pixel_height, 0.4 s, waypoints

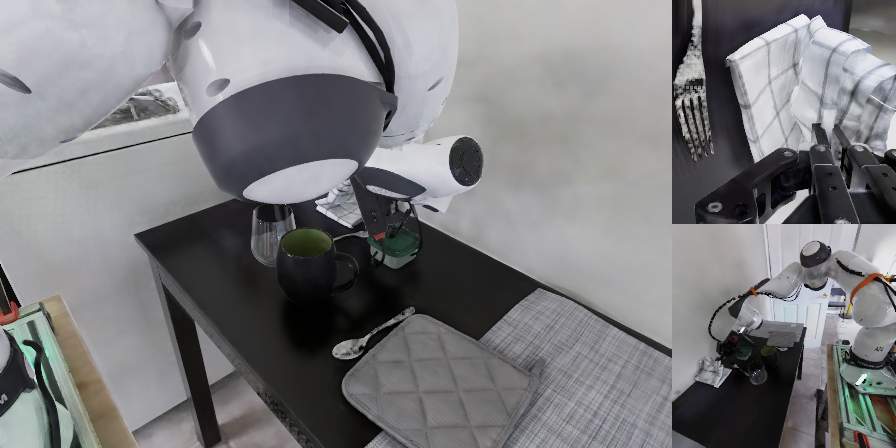R 73 425 813, -33 53 78, -33 -84 43, 9. Camera 507, 1 54 84, 100 -2 0

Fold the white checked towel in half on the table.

R367194070500497501491
